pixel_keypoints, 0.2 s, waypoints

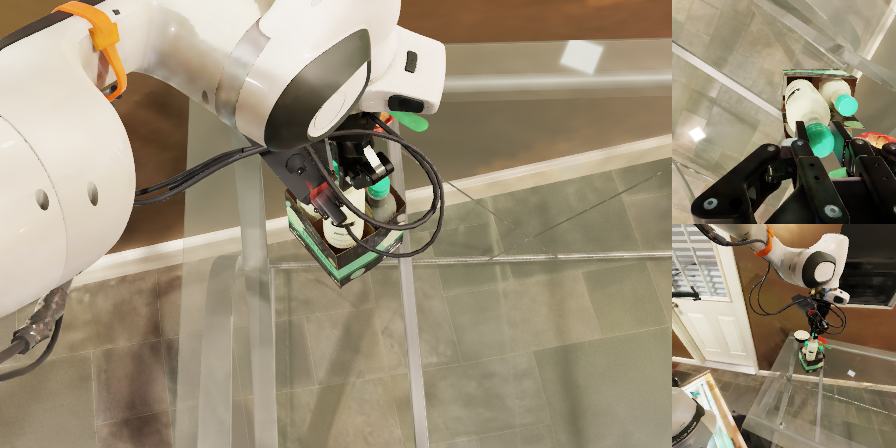R 4 -57 926, -1 44 90, -61 -72 35, 25. Camera 1076, 0 -42 -91

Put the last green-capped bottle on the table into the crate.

R502366548508460548497440538
